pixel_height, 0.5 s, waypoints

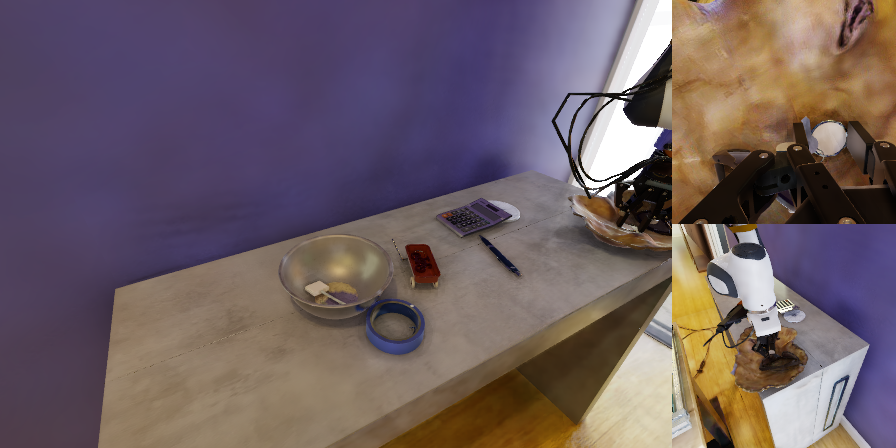R 656 417 641, -12 99 1, -87 -11 48, 35. Camera 443, -1 53 85, 100 3 0

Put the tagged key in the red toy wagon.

R638204082501500500487
